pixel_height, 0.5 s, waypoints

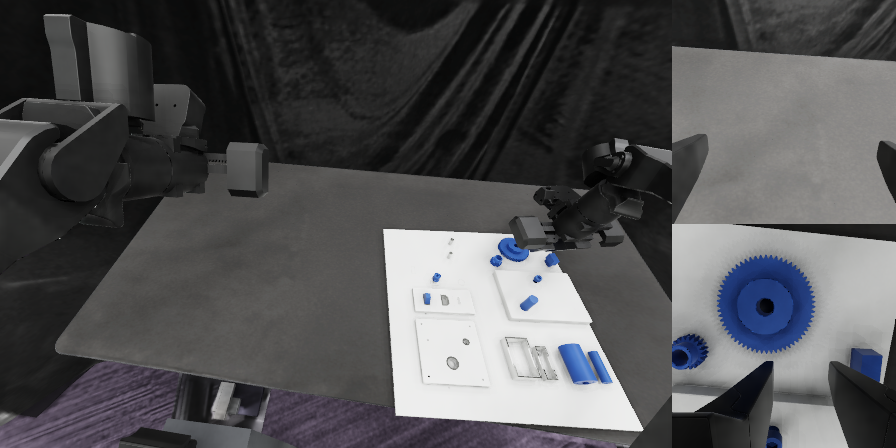R 428 490 345, -1 99 17, 100 0 4, 27. L -168 263 328, 10 62 78, 99 -2 -11, 86. Camera 553, 0 77 64, 100 0 0

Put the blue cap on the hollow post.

R562251059500503499499 L220168290
